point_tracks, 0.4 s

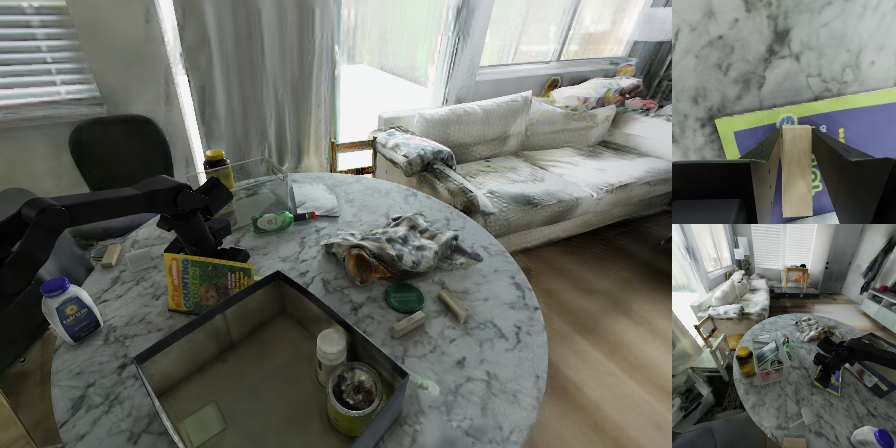R -272 119 771, 11 71 69, 94 15 -31, 26. Camera 562, 1 -82 -57
0: (196.9, 240.0, 0.688)
1: (209.6, 273.6, 0.778)
2: (226.2, 277.5, 0.764)

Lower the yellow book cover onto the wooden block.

0: (197.0, 240.0, 0.688)
1: (208.0, 273.3, 0.779)
2: (227.9, 278.0, 0.762)
